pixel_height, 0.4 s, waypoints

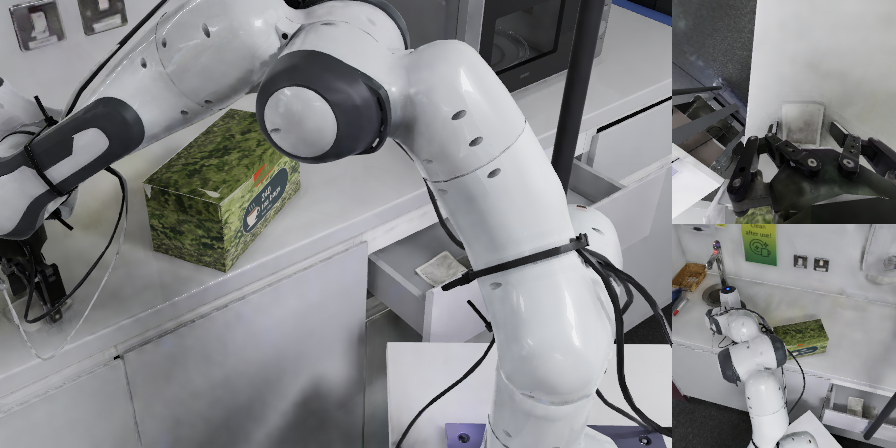R -420 781 868, 0 100 0, -75 0 66, 87. Camera 784, 0 59 81, 100 0 0

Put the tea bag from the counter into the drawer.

R038306006500500500501
